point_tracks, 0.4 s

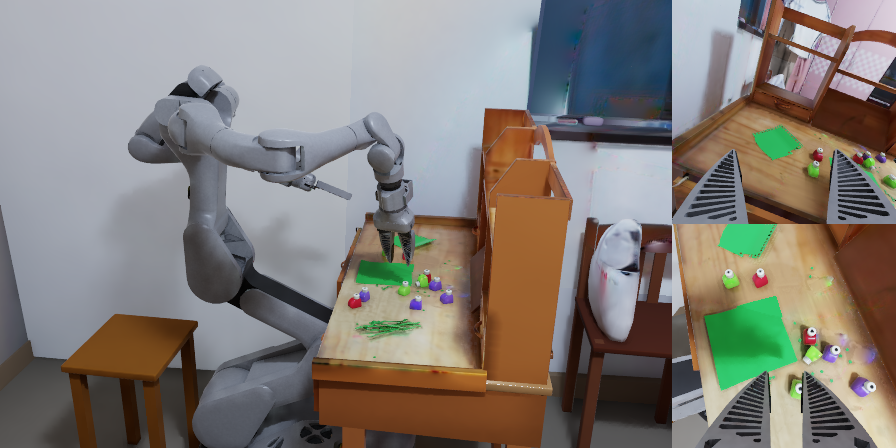R 171 93 1806, 15 80 59, 89 15 -43, 42. L 37 -88 2128, 92 38 3, 2 3 -100, 119. Camera 795, 0 -94 -34
0: (395.4, 222.9, 1.736)
1: (389.0, 256.7, 1.819)
2: (410.6, 260.7, 1.793)
10: (312.5, 181.7, 2.125)
11: (348.4, 196.1, 2.059)
12: (346.9, 196.5, 2.198)

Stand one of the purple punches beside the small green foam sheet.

0: (358.7, 239.9, 1.677)
1: (355.1, 271.8, 1.767)
2: (378.1, 277.3, 1.734)
